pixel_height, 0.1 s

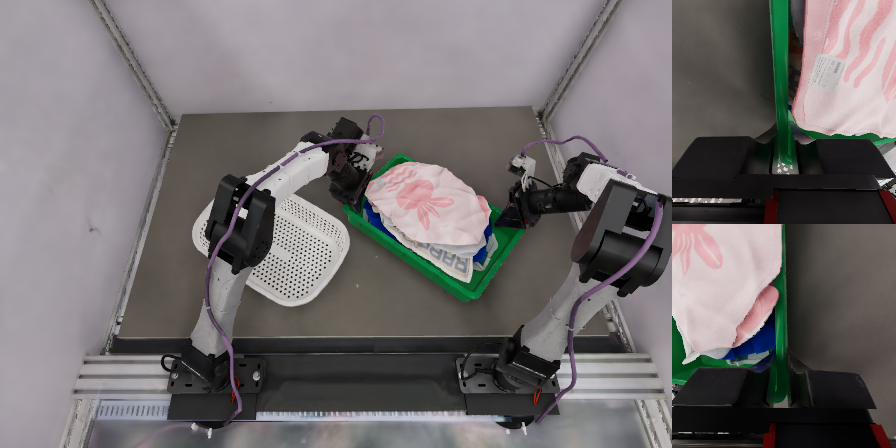R 372 810 459, -67 67 31, 65 32 69, 12. L 21 815 509, 42 90 12, 74 -27 -62, 14. Camera 860, -3 87 49, 100 4 0

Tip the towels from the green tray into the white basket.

R504213074506500500488 L356201068502501497486
